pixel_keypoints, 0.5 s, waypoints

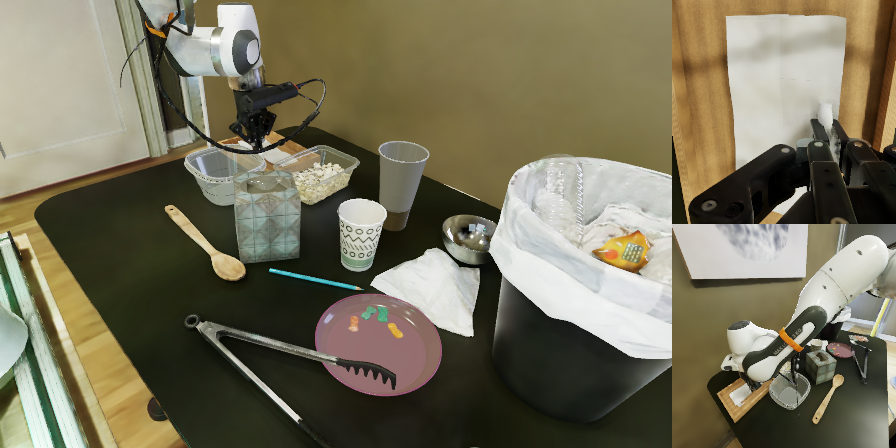R -208 -200 1100, 3 79 61, -72 44 -53, 9. Camera 504, 5 -82 -57

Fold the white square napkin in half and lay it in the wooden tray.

R416327505426389503420392508
